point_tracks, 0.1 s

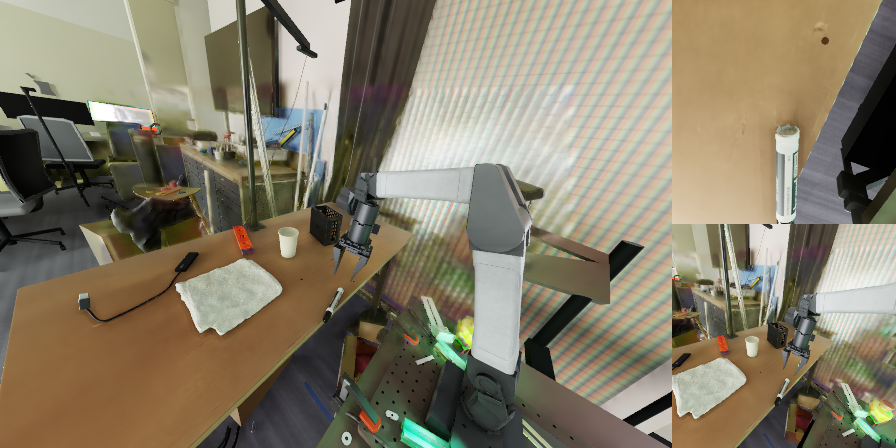R 21 133 505, -27 91 33, 91 35 -23, 44. Camera 438, 12 -89 -43
0: (357.5, 233.8, 0.465)
1: (333.1, 268.7, 0.512)
2: (355.1, 278.5, 0.498)

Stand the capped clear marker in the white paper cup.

0: (357.6, 237.6, 0.470)
1: (333.7, 273.0, 0.514)
2: (355.9, 282.8, 0.497)
